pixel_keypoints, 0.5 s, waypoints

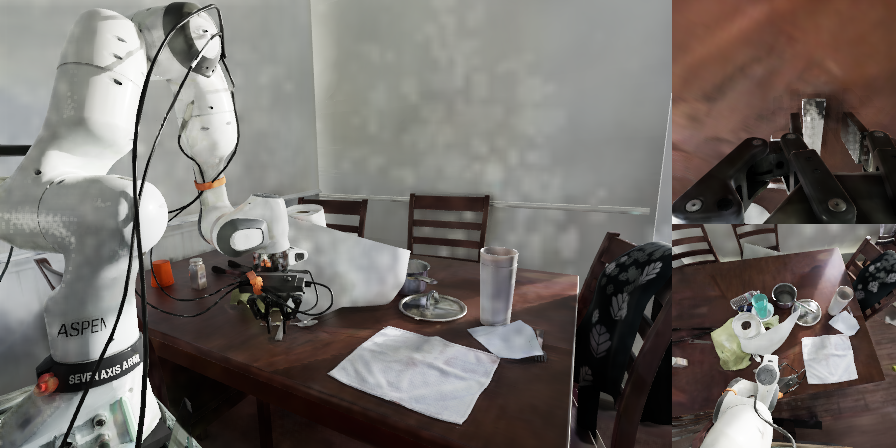R -149 265 989, 3 96 27, -100 3 2, 32. Camera 478, -3 -98 -20

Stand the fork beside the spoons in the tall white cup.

R440598509456661509432662509
